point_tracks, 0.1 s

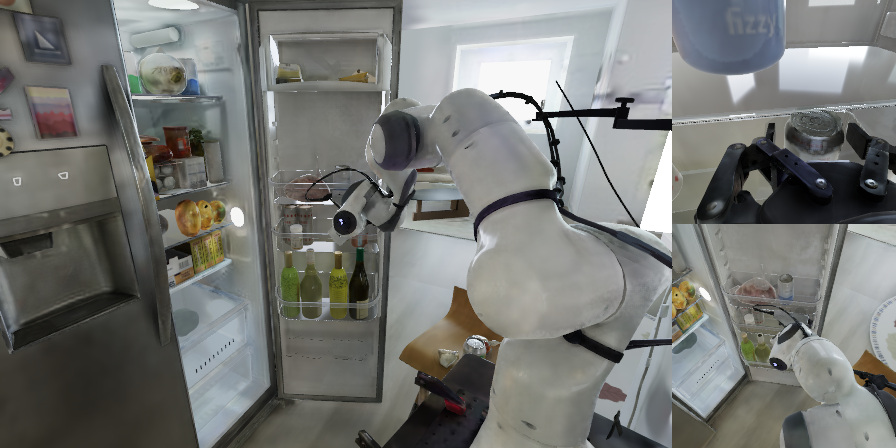R 87 -15 1255, 18 -4 98, 98 6 -18, 83. Camera 1384, 0 -95 -32
0: (355.1, 221.2, 1.137)
1: (345.6, 219.4, 1.264)
2: (372.6, 220.8, 1.246)

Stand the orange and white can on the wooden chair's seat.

0: (356.2, 221.7, 1.153)
1: (346.4, 220.2, 1.280)
2: (373.3, 221.6, 1.262)
